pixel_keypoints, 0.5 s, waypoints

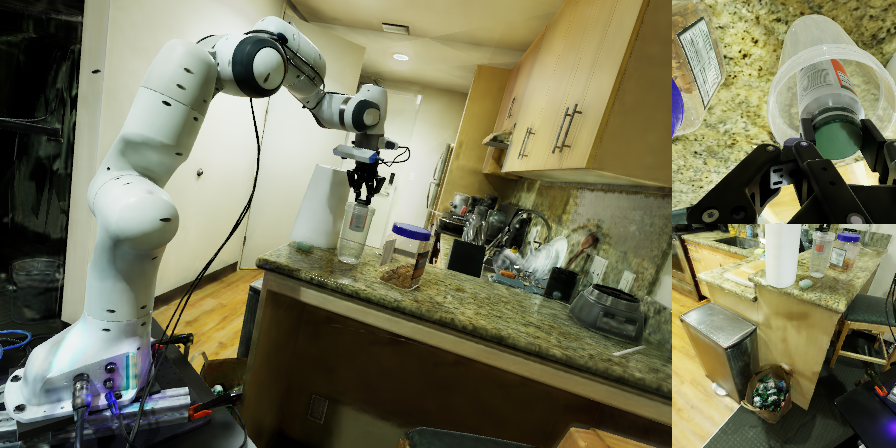R 87 -77 1164, -6 92 38, -75 -30 60, 38. Camera 341, 22 -96 -19

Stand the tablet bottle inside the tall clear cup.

R525429500526484510520480493
